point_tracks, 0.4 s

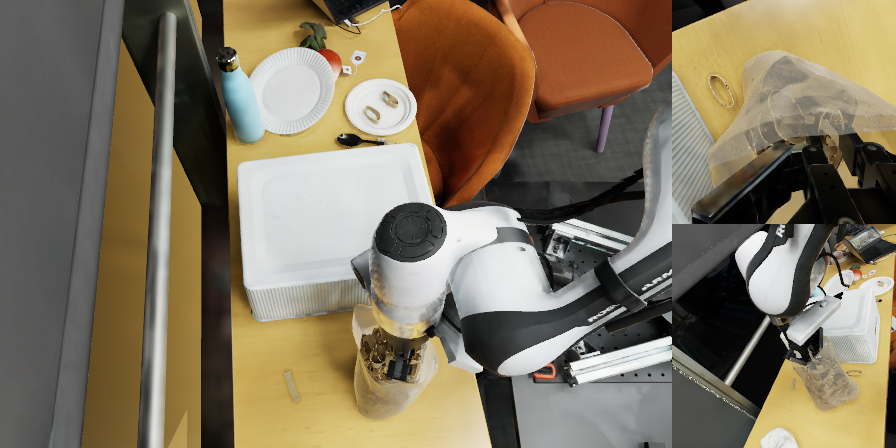R 104 197 794, 9 56 82, -25 81 -52, 21. Camera 1009, 0 -45 -89
0: (406.1, 321.8, 0.695)
1: (407.0, 341.0, 0.805)
2: (402.1, 366.6, 0.783)

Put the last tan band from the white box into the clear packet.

0: (405.0, 321.2, 0.694)
1: (405.1, 347.0, 0.799)
2: (402.8, 359.5, 0.788)
